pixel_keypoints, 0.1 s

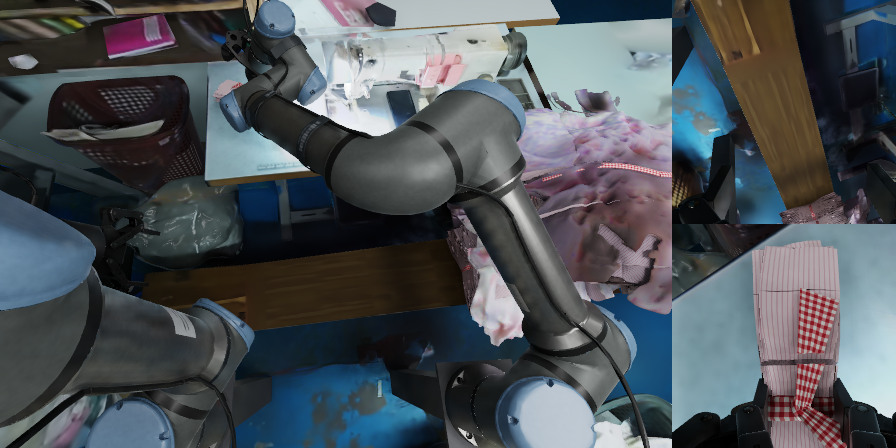R -234 -353 927, -38 16 91, 48 -80 35, 42. L -339 63 604, 30 21 93, 12 -98 18, 87. Camera 792, 3 -38 -92

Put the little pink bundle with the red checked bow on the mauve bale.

R426265451415307465420299450 L251538501323507501310597499
